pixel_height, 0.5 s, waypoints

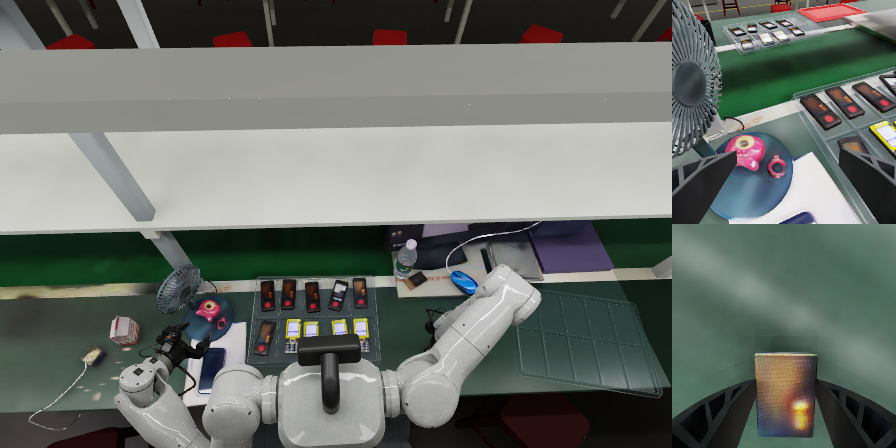R 373 1350 351, 3 100 2, 85 -4 53, 43. L -433 1175 373, 27 57 77, 94 1 -34, 90. Camera 1391, 1 83 56, 100 -1 0

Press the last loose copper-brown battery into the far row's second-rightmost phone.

R413335067499518503489
